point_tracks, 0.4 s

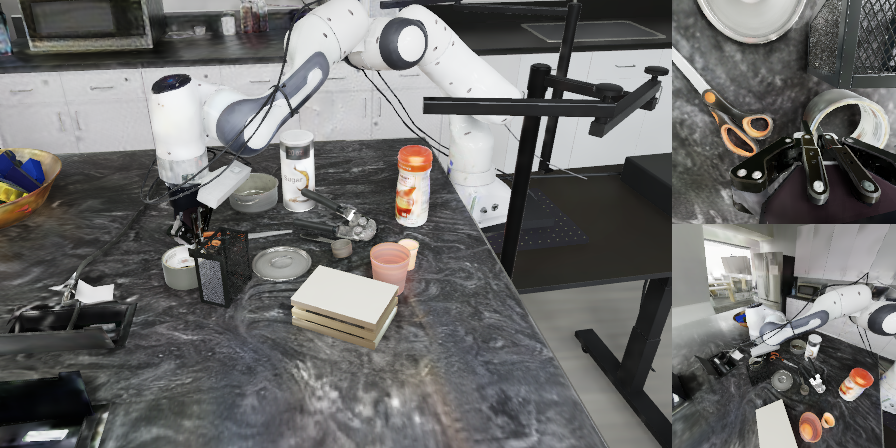R -281 53 1176, 0 85 52, -35 49 -80, 8. Camera 685, -1 -86 -51
0: (188.3, 197.8, 1.114)
1: (199.8, 246.7, 1.188)
2: (192.3, 253.9, 1.165)

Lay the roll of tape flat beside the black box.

0: (188.6, 198.1, 1.121)
1: (199.2, 247.9, 1.190)
2: (193.8, 253.1, 1.174)
